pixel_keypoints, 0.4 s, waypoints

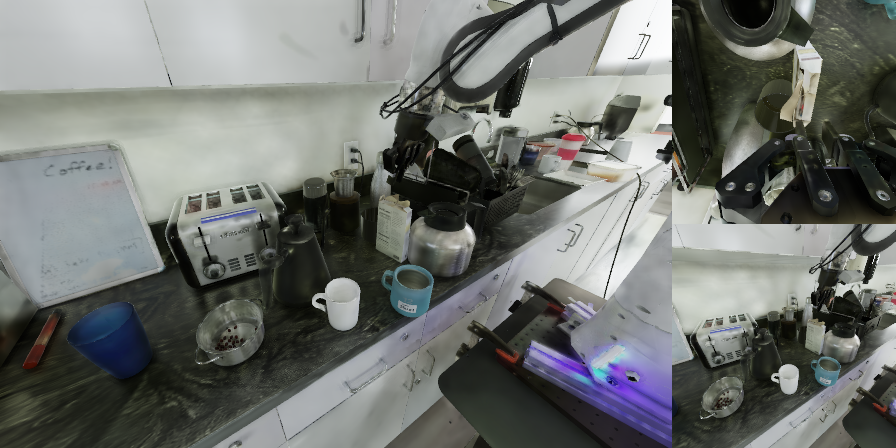R 152 -117 612, -12 74 66, -75 37 -55, 25. Camera 443, -3 -87 -49

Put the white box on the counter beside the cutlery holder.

R573363505567426522547439485
